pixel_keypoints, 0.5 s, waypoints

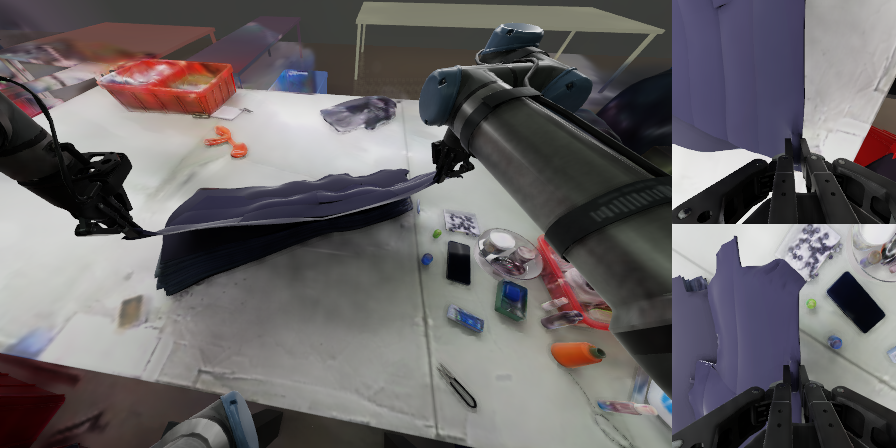R 299 -133 603, 0 58 81, 42 74 -53, 9. L -451 14 463, 1 60 80, 20 78 -59, 9. Camera 680, 0 -60 -80

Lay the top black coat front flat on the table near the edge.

R678457307642503339646512344 L248512420300569438305557429
